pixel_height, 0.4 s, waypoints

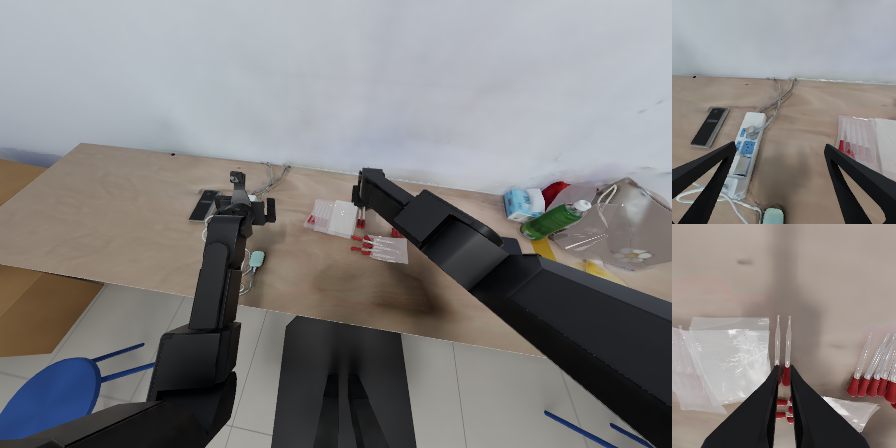R 101 590 408, 0 100 6, 99 1 -12, 13. L -247 446 335, -9 54 84, 99 13 2, 99. Base. Camera 643, -1 87 50, 100 1 0

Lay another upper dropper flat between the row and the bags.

R393211055498493498499 L254201197500500500500 B500500501
